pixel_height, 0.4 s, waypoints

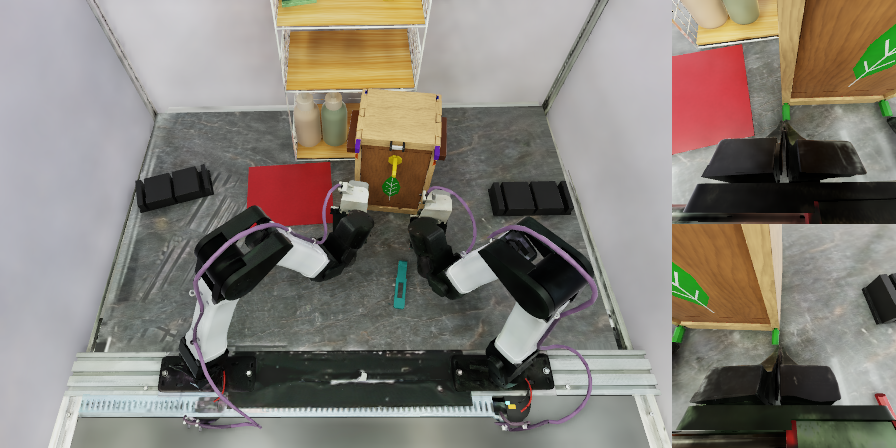R 188 933 533, 9 39 92, 100 -1 -9, 0. L 18 936 557, 15 39 91, 99 0 -16, 0. Camera 955, -2 87 50, 100 3 0

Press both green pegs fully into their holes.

R419222021500498501500 L355215021500503500500
